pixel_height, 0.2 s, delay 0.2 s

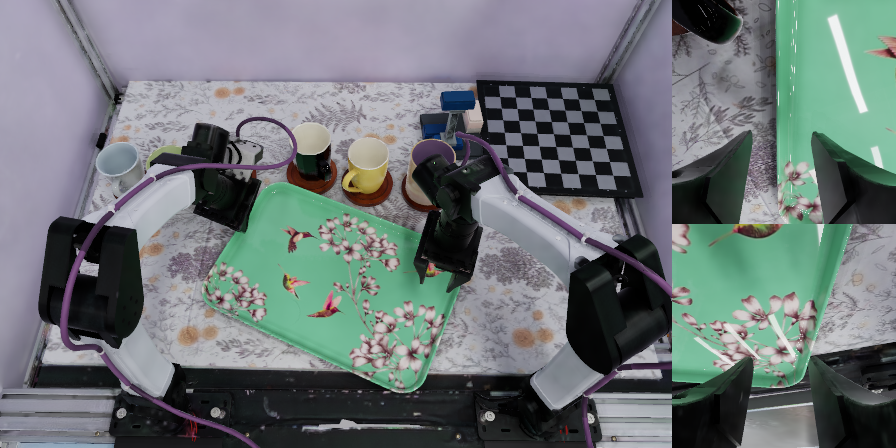R 156 847 387, -2 100 2, 94 3 -34, 44. L -218 880 530, 18 91 36, 90 -1 -43, 43. Camera 948, -2 86 51, 100 2 0

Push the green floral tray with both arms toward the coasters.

R442315081488511501501 L233220068500500500501
